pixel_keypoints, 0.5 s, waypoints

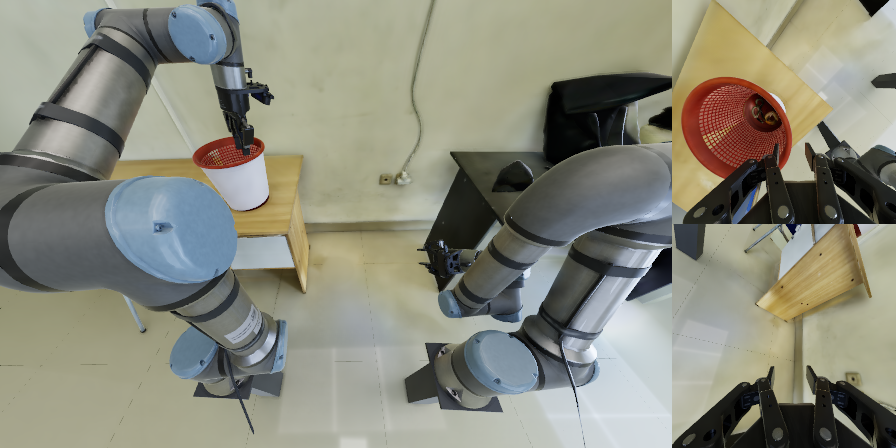R 345 132 815, -50 5 87, -10 -100 1, 53. L -294 -237 633, -15 69 70, 67 59 -44, 44. Camera 548, -3 -70 -72

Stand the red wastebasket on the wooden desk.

R613553500585562500583535500 L400295411413374425404362422
